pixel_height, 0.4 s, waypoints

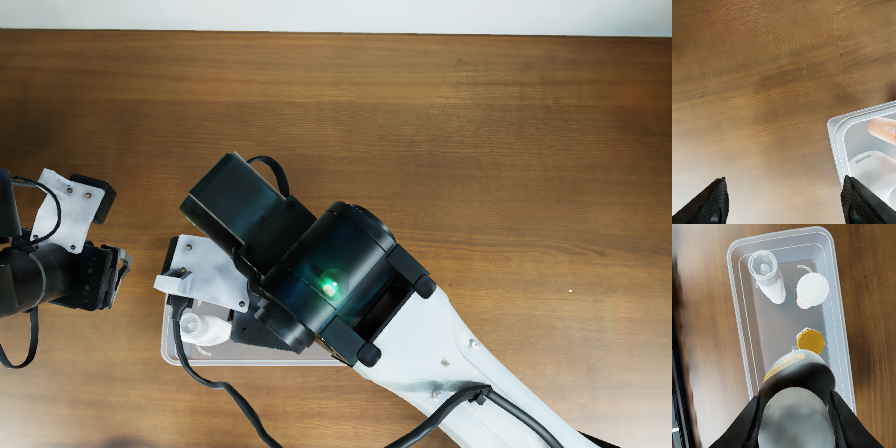R -80 519 81, -36 93 4, 14 1 99, 30. L -280 588 137, 9 93 36, 97 0 -23, 56. Camera 790, 0 96 29, 100 0 0

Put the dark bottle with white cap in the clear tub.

R223307274502503500490 L088250212504498499501
